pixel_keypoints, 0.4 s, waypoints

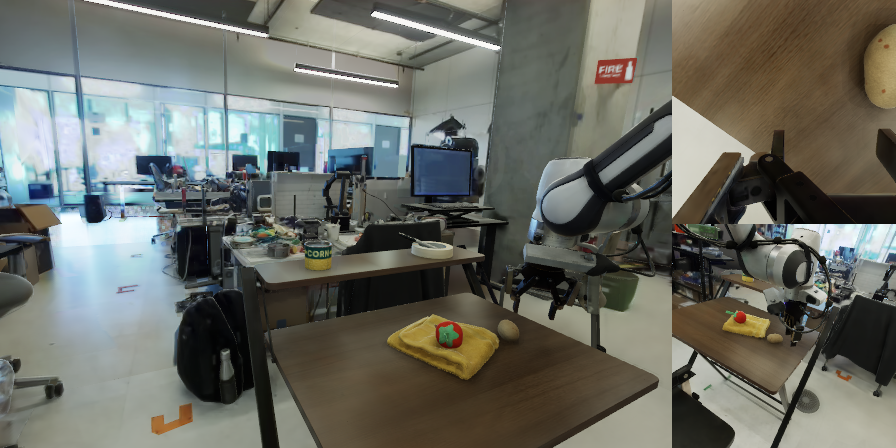R 450 202 746, -5 96 27, -93 -15 34, 68. Camera 366, 3 -98 -17

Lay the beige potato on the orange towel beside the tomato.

R692553466706635465657621470
